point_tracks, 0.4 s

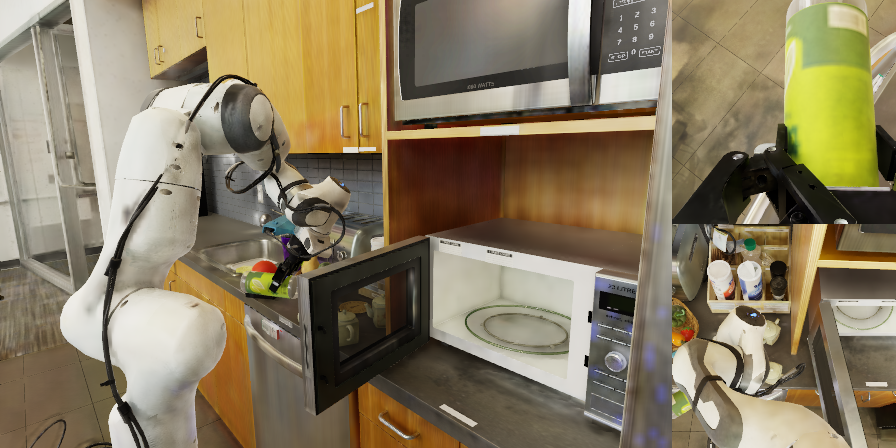R -159 170 1185, -50 79 35, 31 -22 93, 61. Camera 504, -4 -98 -19
0: (298.9, 251.9, 1.143)
1: (272.4, 290.2, 1.148)
2: (284.9, 280.2, 1.223)

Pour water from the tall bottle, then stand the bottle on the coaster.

0: (301.8, 254.1, 1.148)
1: (274.1, 286.7, 1.169)
2: (280.5, 281.9, 1.208)
